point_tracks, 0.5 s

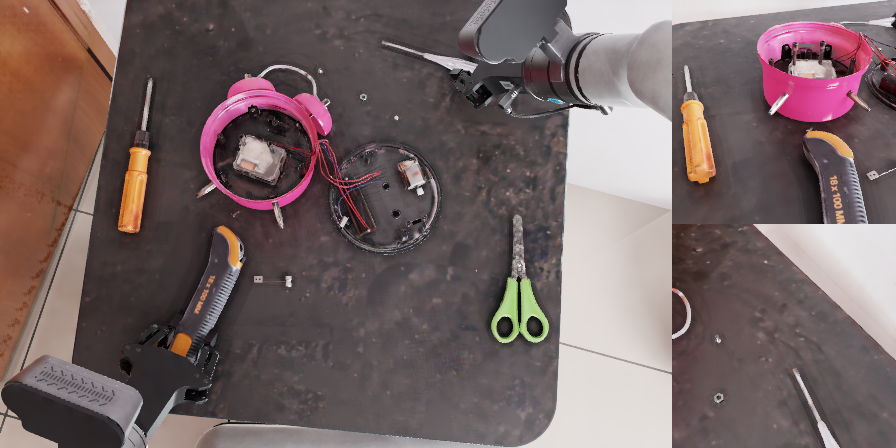R 141 -165 873, -35 -18 92, 65 -76 9, 21. L -144 111 819, 29 -50 82, 92 38 -10, 30. Camera 840, -1 -20 -98
0: (535.5, 68.7, 0.763)
1: (458.1, 81.6, 0.871)
2: (482.6, 52.9, 0.875)
10: (130.9, 420.2, 0.721)
11: (213.5, 346.1, 0.817)
12: (167.8, 326.4, 0.822)

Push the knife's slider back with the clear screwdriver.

0: (535.6, 69.2, 0.764)
1: (464.7, 74.1, 0.873)
2: (476.7, 60.0, 0.875)
10: (131.2, 420.3, 0.721)
11: (200.0, 340.3, 0.818)
12: (181.6, 332.4, 0.820)
